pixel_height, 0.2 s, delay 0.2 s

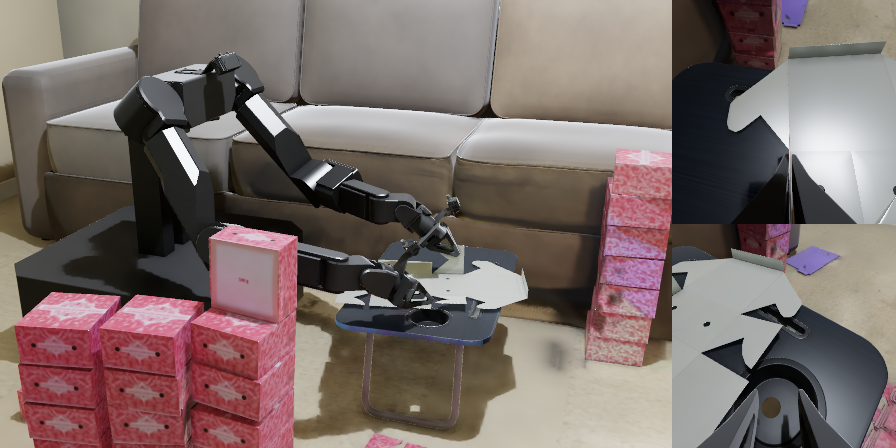R 193 723 1516, 82 48 31, 37 -3 -93, 29. L 296 719 1767, 76 65 -8, -13 2 -99, 2. Camera 1029, 0 34 94, 100 0 0

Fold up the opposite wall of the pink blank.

R424297306500500500491 L455252311500500501498
